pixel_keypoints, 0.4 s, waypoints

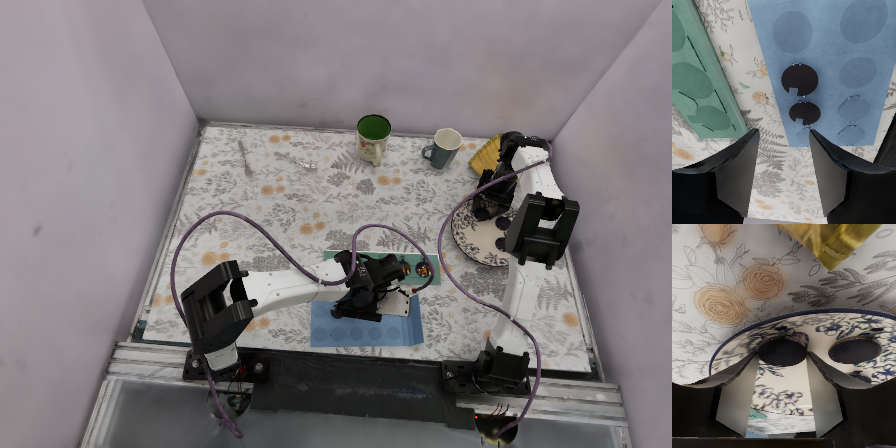R 426 -37 1057, 0 45 89, 89 40 -20, 44. L 34 184 891, 16 38 91, -16 92 -36, 48. Camera 937, 0 -47 -88

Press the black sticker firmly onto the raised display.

R663448500638475499655487501 L504603519506642512510598518
